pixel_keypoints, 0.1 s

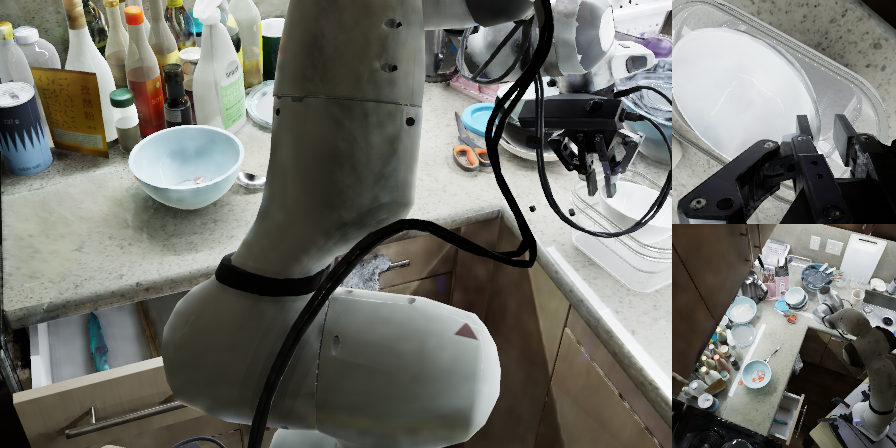R 392 -54 1144, 29 84 46, -77 -9 63, 23. Camera 784, 0 -78 -63

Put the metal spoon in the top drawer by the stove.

R752325493775436494749435492
